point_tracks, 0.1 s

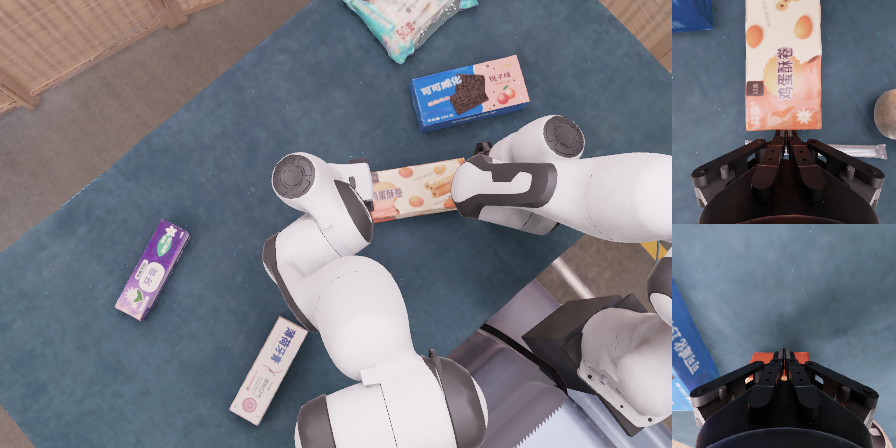R 263 -77 1472, -24 17 96, 16 98 -13, 2. L 16 -40 1463, 24 9 97, 15 98 -13, 1. Camera 1482, 0 -14 -99
0: (502.2, 168.7, 1.357)
1: (473.1, 177.9, 1.473)
2: (475.1, 188.9, 1.470)
10: (328.6, 194.7, 1.348)
11: (345.4, 208.3, 1.462)
12: (343.7, 197.4, 1.465)

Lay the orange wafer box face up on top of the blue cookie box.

0: (496.7, 167.5, 1.345)
1: (467.0, 177.7, 1.460)
2: (468.9, 188.1, 1.457)
10: (336.5, 192.6, 1.337)
11: (353.9, 206.6, 1.451)
12: (352.3, 196.1, 1.454)
